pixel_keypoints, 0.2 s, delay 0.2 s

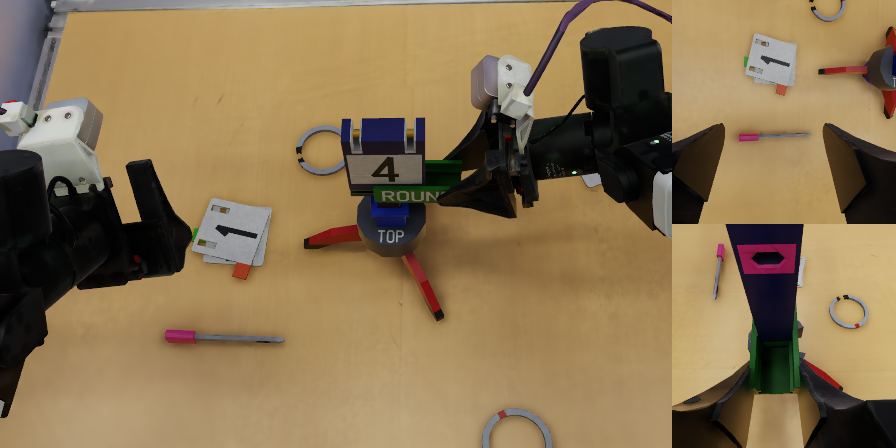R 112 -44 775, -93 10 35, 6 -90 42, 34. L -186 9 734, 24 -39 89, 95 -11 -30, 83. Camera 854, -10 -43 -90

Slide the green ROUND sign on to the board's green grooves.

R730412502608461505608408498 L238601500356505499258522501
